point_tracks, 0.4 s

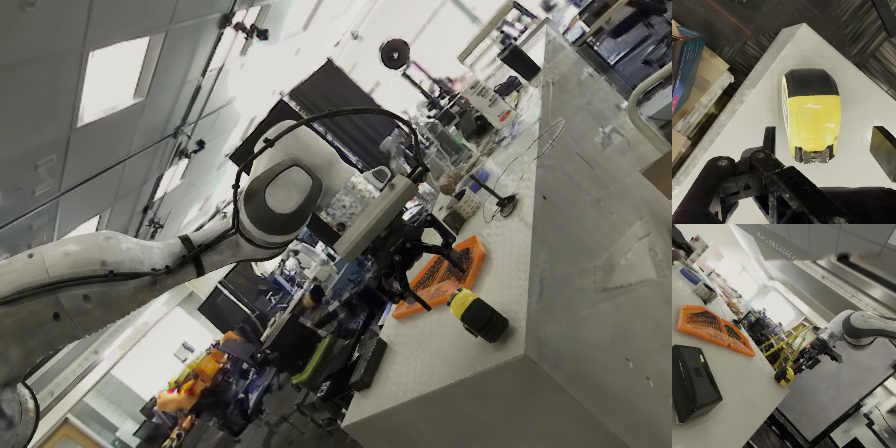R 164 98 632, 75 66 7, -67 74 5, 71. Camera 345, -75 -65 -7
0: (385.7, 236.2, 0.624)
1: (464.6, 266.2, 0.630)
2: (423.7, 310.5, 0.635)

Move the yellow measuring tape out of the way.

0: (386.5, 236.4, 0.625)
1: (465.6, 265.5, 0.631)
2: (424.8, 310.3, 0.636)
